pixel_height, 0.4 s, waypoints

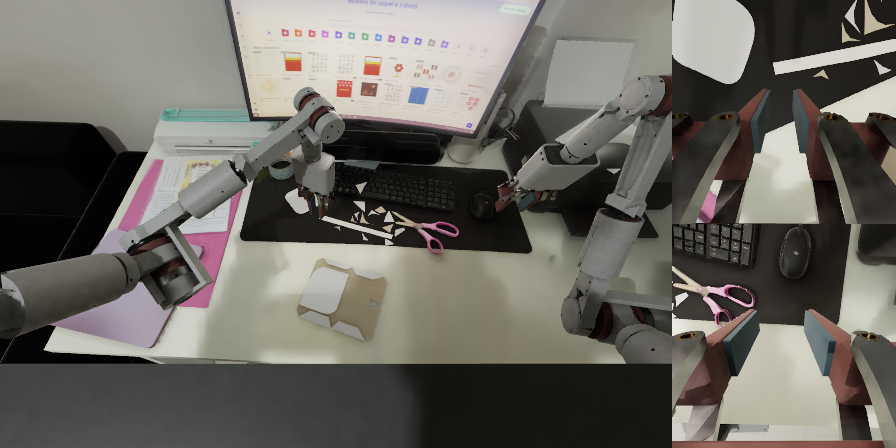R 378 561 400, 1 98 18, 100 -1 0, 41. L -45 658 452, 0 100 0, 87 0 -49, 20. Base. Head 0 58. Camera 729, 0 85 53, 100 0 0

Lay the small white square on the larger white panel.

R511205168500500500499 L311198053500552501506 B500500500
